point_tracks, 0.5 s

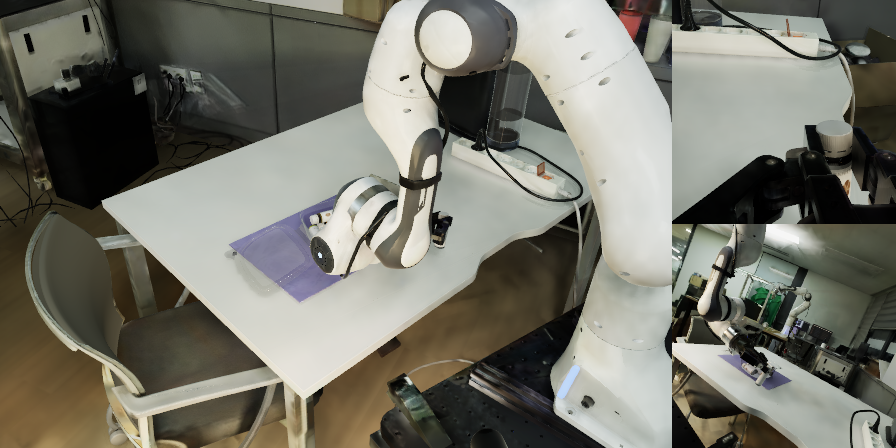R 224 -9 1286, 73 -18 66, 67 38 -63, 23. Camera 836, 0 -82 -58
0: (405.1, 230.3, 1.206)
1: (434.4, 215.7, 1.299)
2: (450.3, 223.4, 1.272)

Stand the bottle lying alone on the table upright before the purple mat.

0: (408.8, 248.2, 1.216)
1: (442.2, 230.3, 1.299)
2: (449.6, 234.4, 1.287)
